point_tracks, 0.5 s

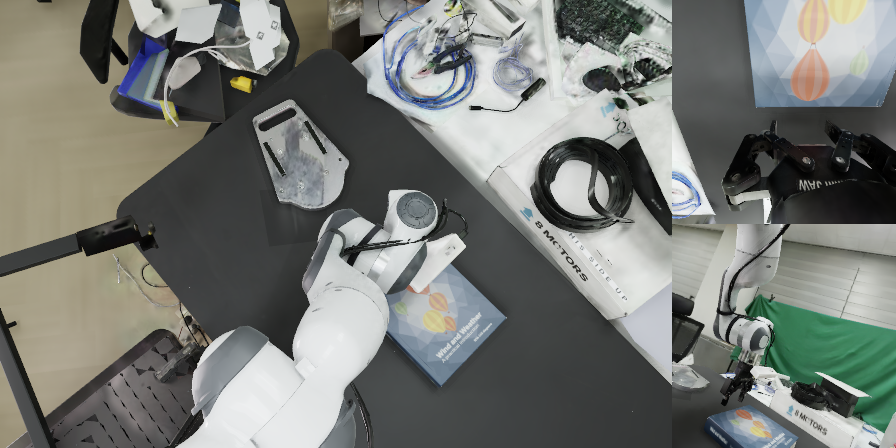R 131 66 1340, -1 26 96, -72 67 -19, 86. Camera 1354, 0 -27 -96
0: (401.0, 241.0, 1.224)
1: (411.6, 237.8, 1.350)
2: (378.1, 270.0, 1.330)

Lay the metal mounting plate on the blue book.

0: (402.3, 231.8, 1.167)
1: (405.3, 238.6, 1.287)
2: (387.1, 255.1, 1.277)
